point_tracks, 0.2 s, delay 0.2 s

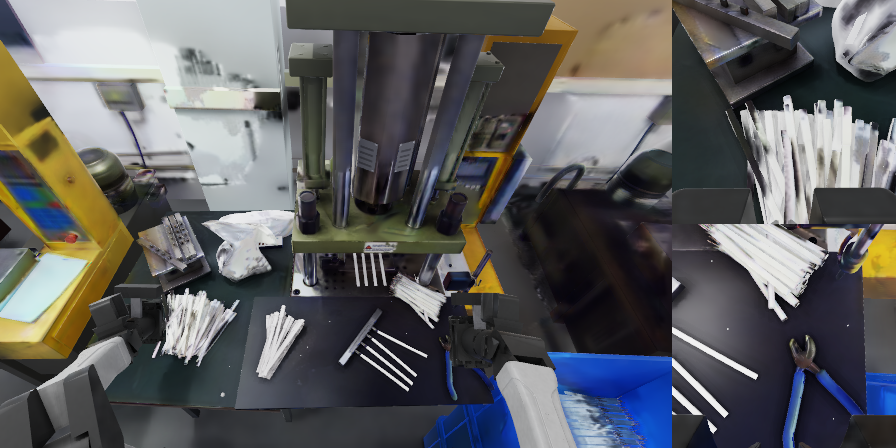R 279 305 719, -4 24 97, 100 2 4, 27. L -459 271 834, -7 -8 99, 100 3 7, 6. Camera 909, 3 -69 -72
0: (485.0, 368.5, 0.603)
1: (448.4, 358.0, 0.718)
2: (468.8, 357.9, 0.720)
10: (136.1, 348.5, 0.714)
11: (166.8, 327.0, 0.835)
12: (156.6, 326.9, 0.833)

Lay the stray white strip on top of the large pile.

0: (485.0, 368.5, 0.603)
1: (448.3, 358.0, 0.719)
2: (468.7, 357.9, 0.721)
10: (153.5, 350.7, 0.737)
11: (179.7, 332.3, 0.858)
12: (172.1, 332.6, 0.856)
